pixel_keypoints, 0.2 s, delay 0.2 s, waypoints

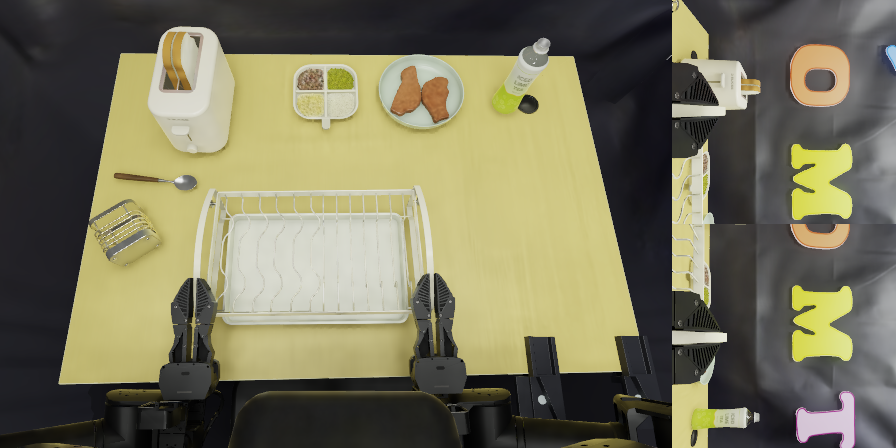R 160 97 701, -2 -98 19, 100 -1 1, 10. L -234 104 695, -1 -98 19, 100 -1 1, 10. Camera 870, 1 -32 -95

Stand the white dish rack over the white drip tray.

R597701509588592503599591503 L357706510366595504354595504
